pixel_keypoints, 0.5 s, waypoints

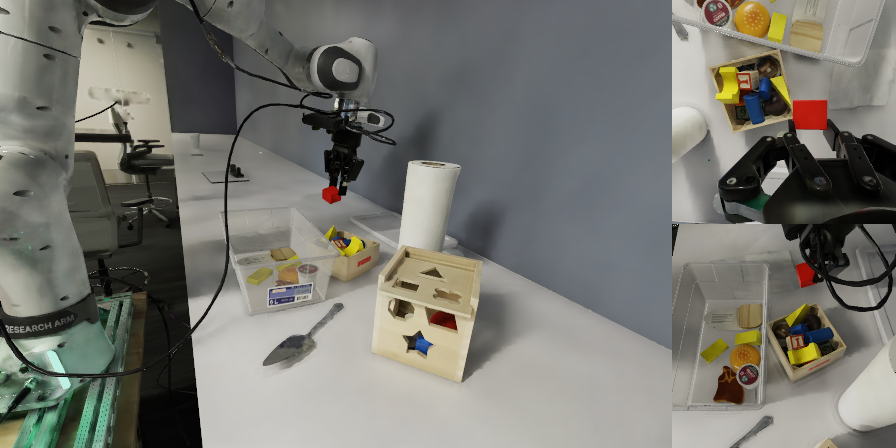R 5 -91 856, -16 94 30, -58 -34 74, 39. Camera 374, 5 -94 -33

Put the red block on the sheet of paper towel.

R492426651479485641476482608
